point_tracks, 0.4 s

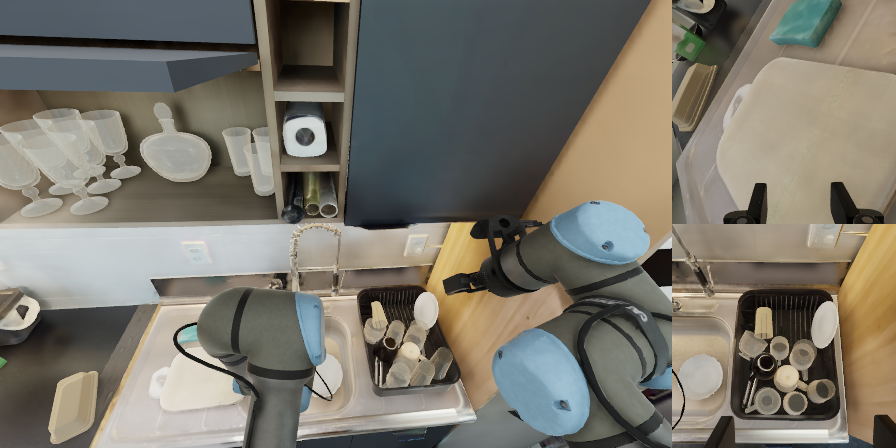R 285 140 580, -5 42 91, 99 -6 8, 88. L -325 504 933, -87 35 35, 43 18 88, 45. Camera 1183, 4 -78 -63
0: (501.7, 275.5, 0.471)
1: (444.0, 291.0, 0.576)
2: (491.5, 287.0, 0.584)
10: (269.4, 363.1, 0.891)
11: (249.1, 366.3, 0.962)
12: (235.4, 371.7, 0.905)

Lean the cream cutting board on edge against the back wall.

10: (285.3, 367.7, 0.939)
11: (259.7, 372.5, 0.990)
12: (250.4, 367.8, 0.945)
